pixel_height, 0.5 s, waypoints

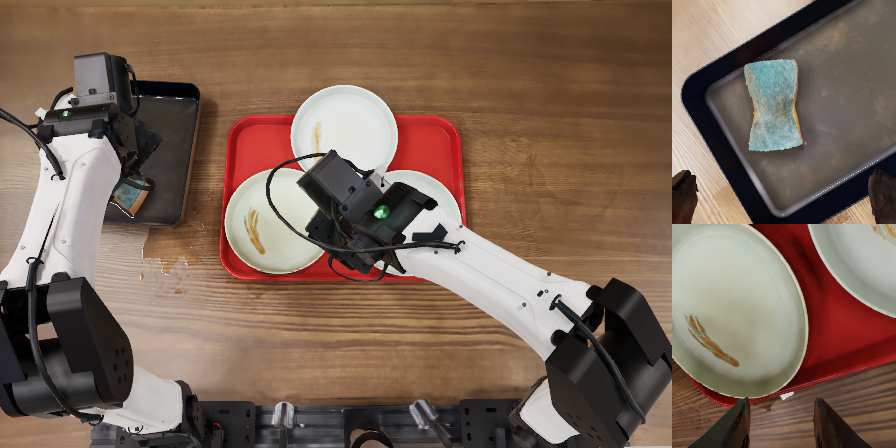R -13 790 236, -28 94 20, 78 35 -52, 31. L -331 757 342, -37 90 25, 56 0 83, 83. Camera 907, -1 95 31, 100 1 0

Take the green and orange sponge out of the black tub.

R332243093498502500499 L111165146499498502499
